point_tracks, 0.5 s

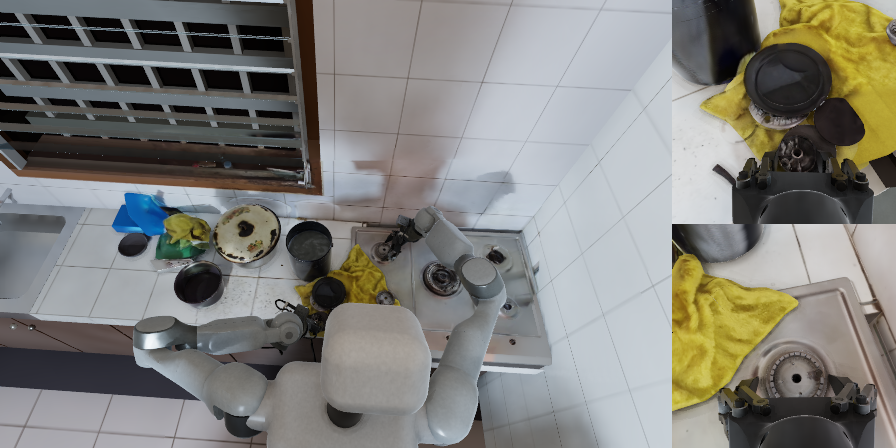R 199 111 1537, -41 42 81, 24 -81 54, 88. L -74 353 1373, 25 12 96, 87 42 -28, 49. Camera 1351, 0 -55 -83
0: (400.1, 239.8, 1.440)
1: (382.0, 262.3, 1.508)
2: (386.4, 240.0, 1.566)
10: (305.0, 324.3, 1.258)
11: (323.8, 324.2, 1.364)
12: (308.0, 315.1, 1.383)

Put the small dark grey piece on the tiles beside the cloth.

0: (401.6, 235.4, 1.411)
1: (383.0, 258.6, 1.480)
2: (387.6, 235.8, 1.538)
10: (303.2, 321.1, 1.235)
11: (317.4, 318.4, 1.346)
12: (311.4, 315.0, 1.353)
